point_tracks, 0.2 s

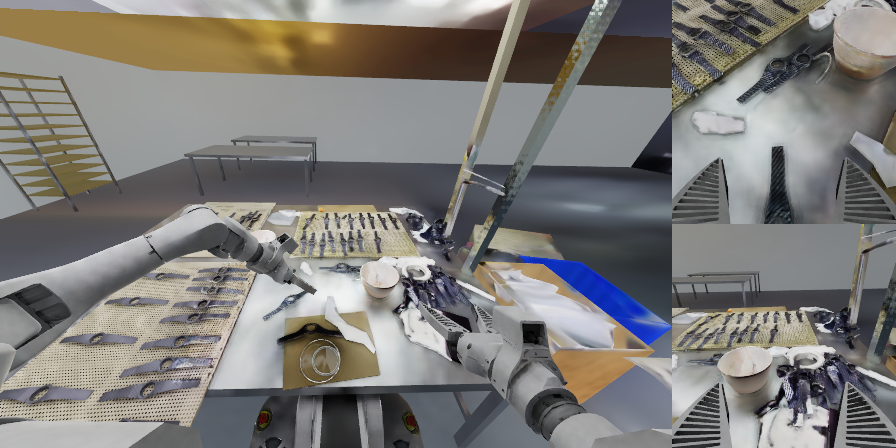R 272 203 493, -1 -14 99, 100 4 2, 119. L -119 205 733, 42 52 74, 67 37 -64, 119. Base. Camera 613, 3 -87 -49
0: (484.3, 343.5, 0.374)
1: (419.5, 306.7, 0.492)
2: (476.2, 308.4, 0.495)
10: (282.5, 268.9, 0.643)
11: (314.5, 292.2, 0.688)
12: (292.7, 270.8, 0.777)
base: (0.000, 0.000, 0.000)

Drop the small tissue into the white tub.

0: (484.3, 343.5, 0.375)
1: (419.5, 306.7, 0.492)
2: (476.2, 308.4, 0.495)
10: (282.6, 260.8, 0.692)
11: (312.4, 283.1, 0.737)
12: (291.6, 264.0, 0.826)
